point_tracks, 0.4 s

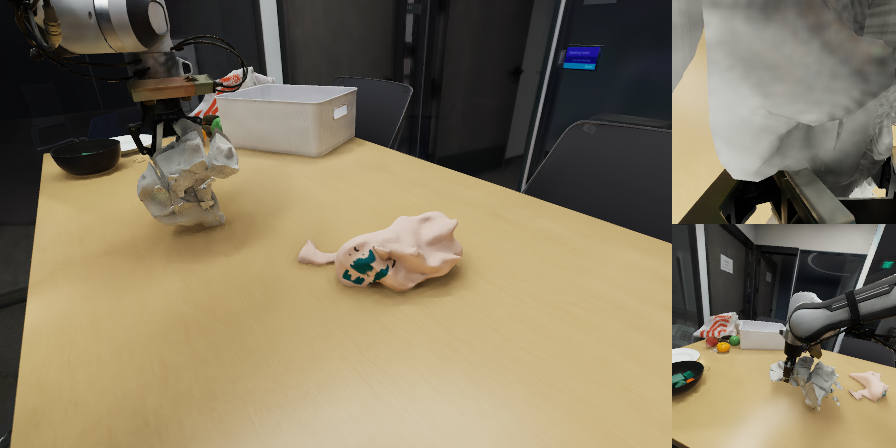R -340 -124 801, 3 90 44, -84 27 -48, 54. Camera 344, -3 -88 -46
0: (162.0, 107.2, 0.748)
1: (193.3, 162.3, 0.819)
2: (156.8, 169.1, 0.783)

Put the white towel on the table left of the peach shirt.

0: (161.9, 119.1, 0.793)
1: (182.9, 171.8, 0.856)
2: (166.4, 175.0, 0.840)
